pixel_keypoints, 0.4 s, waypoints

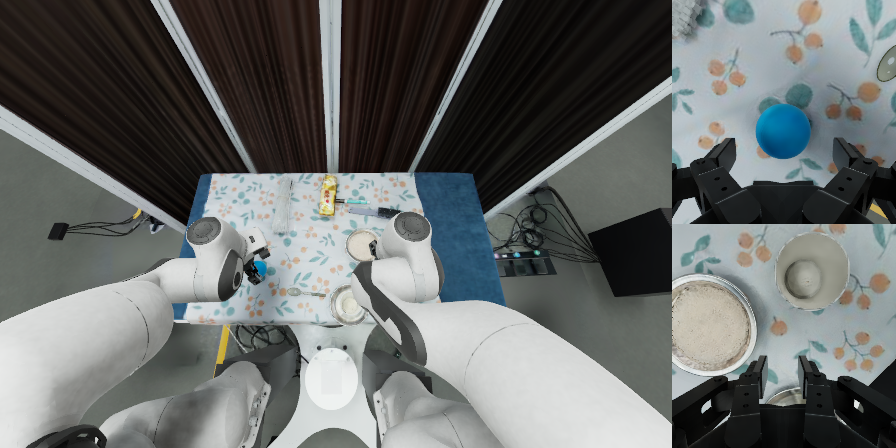R 145 130 769, 0 39 92, 61 73 -30, 28. L -272 139 803, 0 39 92, 51 79 -33, 85. Camera 881, 0 -38 -92

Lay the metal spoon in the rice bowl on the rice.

R501574505501576504503594504 L405549500424581502413545498
